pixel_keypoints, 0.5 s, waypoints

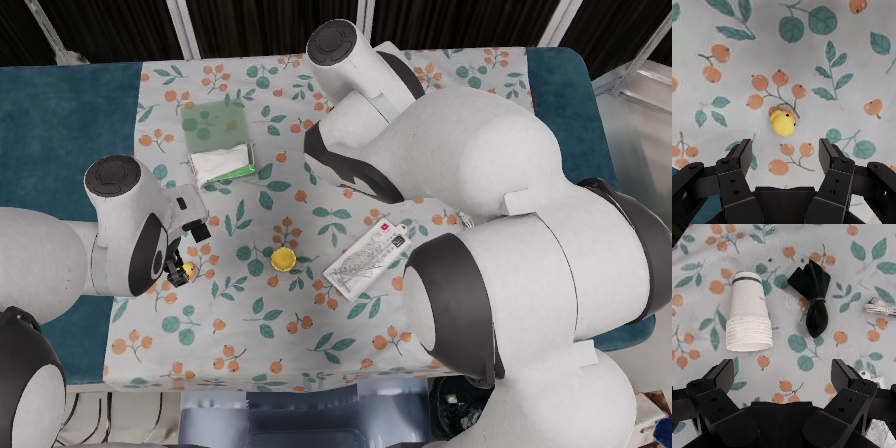R 76 -175 1065, 25 18 95, 57 77 -29, 85. L -287 65 1043, -2 39 92, 45 83 -34, 60. Camera 1080, 2 -38 -92

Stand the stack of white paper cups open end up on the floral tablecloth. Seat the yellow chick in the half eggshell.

R515308564514312556549366558 L325516509350582508334526508
